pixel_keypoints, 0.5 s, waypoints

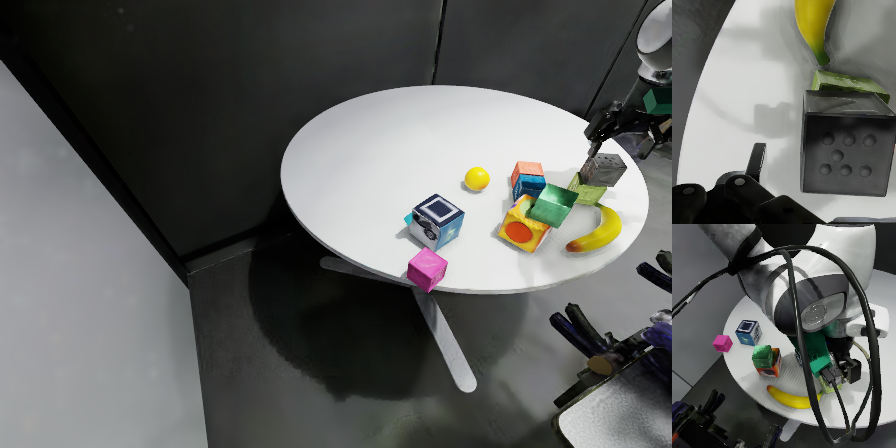R 599 -143 641, 10 70 71, -97 -9 23, 88. Camera 524, -8 -70 -71

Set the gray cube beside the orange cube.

R800338539795418535738412534
